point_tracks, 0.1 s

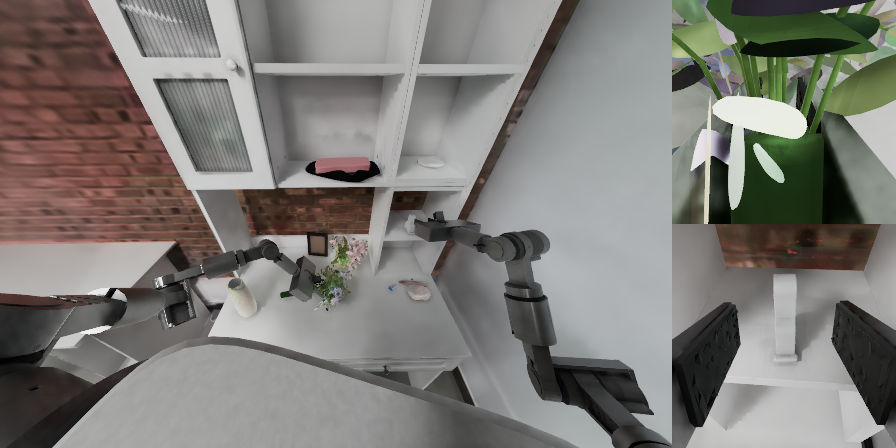R 343 -8 736, -10 -21 97, 99 -7 9, 47. L -57 310 842, 58 66 48, -2 60 -80, 16. Base. Head 14 37. Camera 803, 0 -80 -60
0: (443.7, 229.2, 0.619)
1: (415.3, 222.6, 0.733)
2: (431.7, 221.5, 0.739)
10: (305.6, 279.3, 0.785)
11: (322.9, 296.9, 0.828)
12: (323.5, 289.6, 0.857)
base: (0.000, 0.000, 0.000)
head: (0.251, 0.648)

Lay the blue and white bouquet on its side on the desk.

0: (443.7, 229.2, 0.619)
1: (415.4, 222.5, 0.733)
2: (431.7, 221.4, 0.739)
10: (305.6, 279.6, 0.786)
11: (323.0, 295.5, 0.835)
12: (323.4, 291.4, 0.852)
